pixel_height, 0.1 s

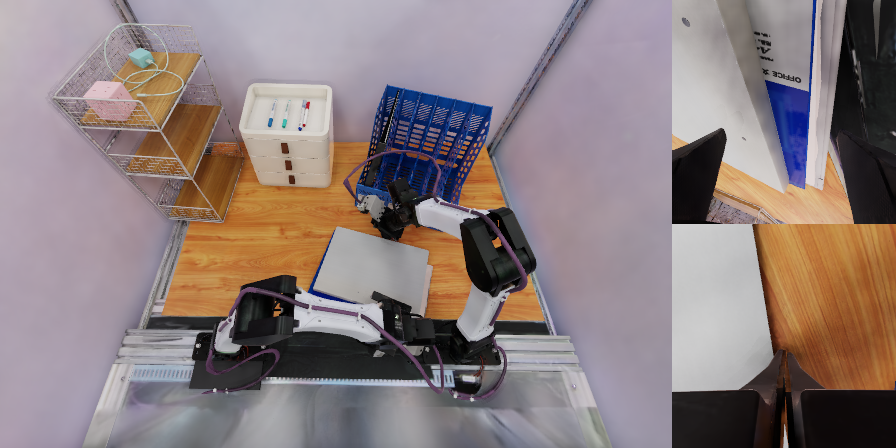R 146 842 457, -44 87 22, 40 -2 91, 0. L 85 820 199, 10 92 38, -37 39 -85, 80. Camera 860, -1 86 51, 100 1 0

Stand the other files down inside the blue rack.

R385240005495500498500 L373313036503497491499
